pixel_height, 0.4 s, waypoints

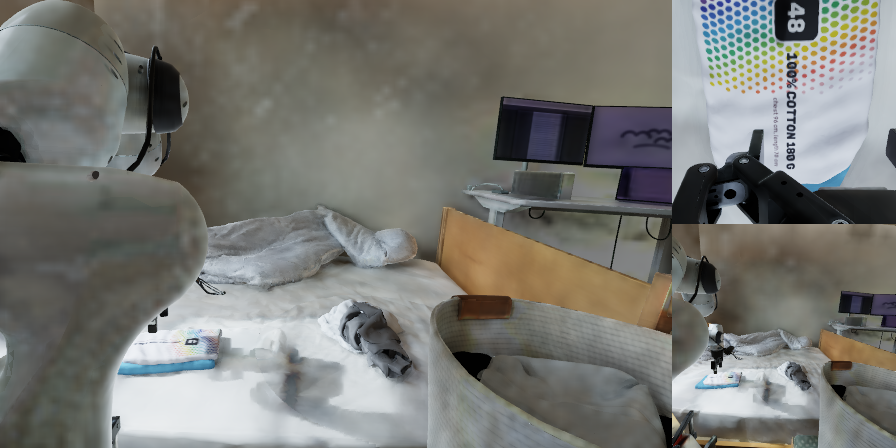R -460 455 832, 0 100 -1, 19 -1 -98, 88. Camera 562, 1 18 98, 100 -6 0

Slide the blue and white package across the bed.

R098332078498500509500
